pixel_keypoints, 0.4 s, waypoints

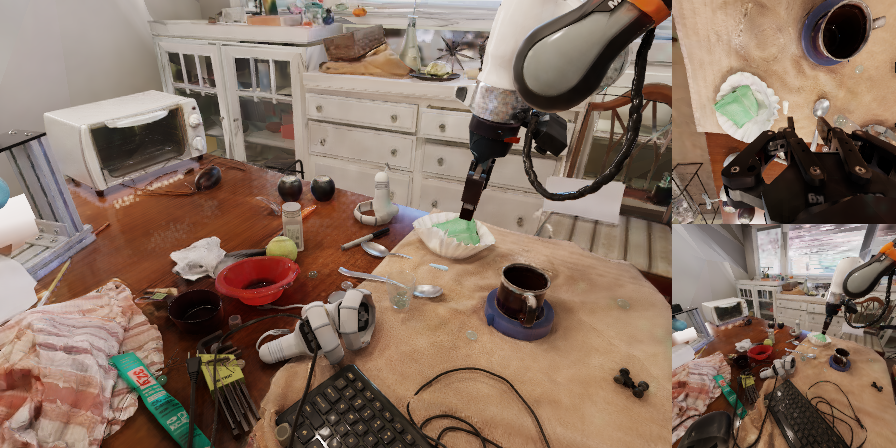R 235 -27 723, -8 84 54, -44 46 -78, 33. Camera 512, -1 -86 -51

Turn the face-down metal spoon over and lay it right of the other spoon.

R651382500635467503629488498
